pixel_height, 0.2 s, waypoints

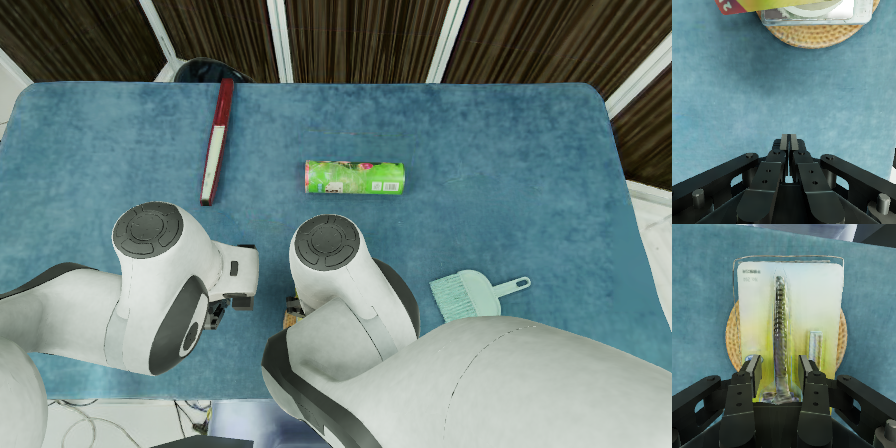R -4 742 141, 0 100 -3, -99 0 -13, 33. L -189 731 158, -1 100 -1, 1 -1 -100, 1. Camera 829, 1 92 38, 100 -1 0

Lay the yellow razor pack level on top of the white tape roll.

R329312077503503500467 L222300098500500500499
